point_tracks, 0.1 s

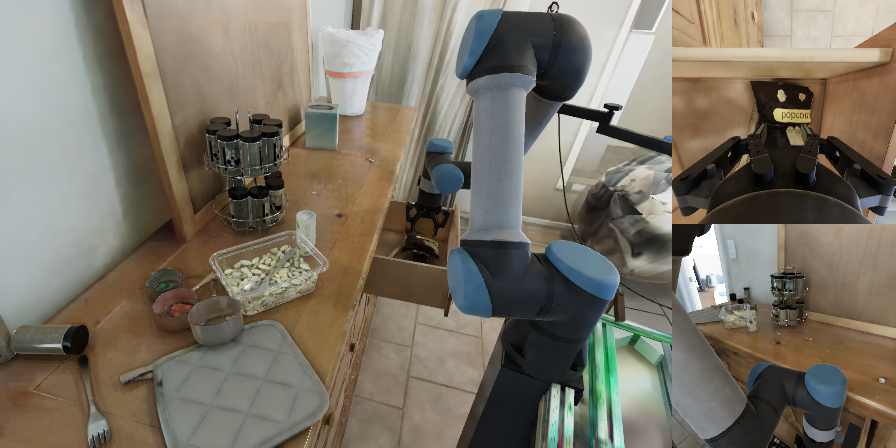R 283 22 1269, -5 85 53, 97 17 -19, 55. Camera 799, 4 -84 -53
0: (430.1, 198.2, 1.206)
1: (411.9, 228.9, 1.276)
2: (435.3, 233.0, 1.262)

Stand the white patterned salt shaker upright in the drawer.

0: (433.5, 176.8, 1.167)
1: (414.5, 209.6, 1.239)
2: (438.8, 213.7, 1.224)
